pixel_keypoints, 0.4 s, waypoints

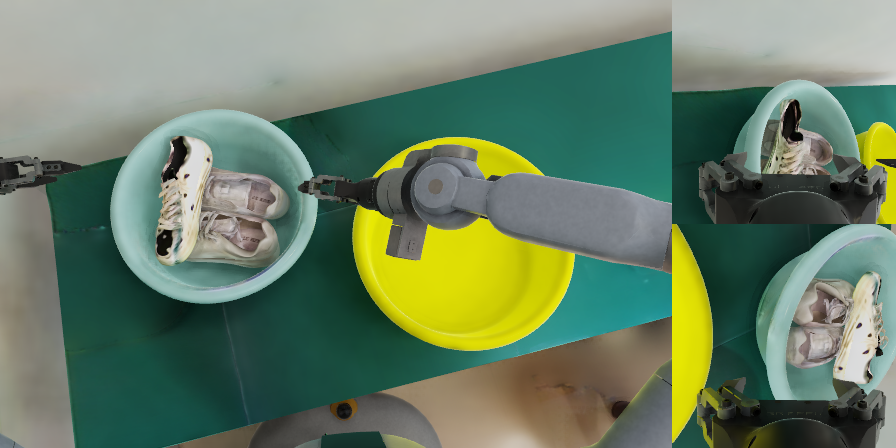R -22 -52 940, -57 -5 82, -81 -15 -57, 94. L -429 -80 878, 65 -12 75, 74 -13 -66, 94. Camera 1085, 0 -30 -95

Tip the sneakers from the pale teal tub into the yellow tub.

R519462550498468534460456556 L206464630288450635266463602
